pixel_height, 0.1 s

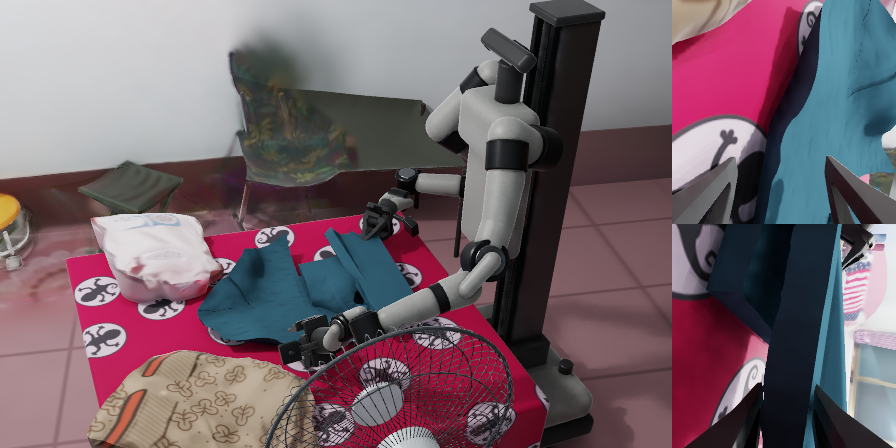R 80 1221 1703, -48 29 -83, -15 -96 -25, 29. L -91 1235 1334, -65 54 54, -23 -81 53, 55. Camera 1275, 0 56 83, 100 0 0

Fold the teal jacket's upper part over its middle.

R366242050503500499471 L295340041500501500501
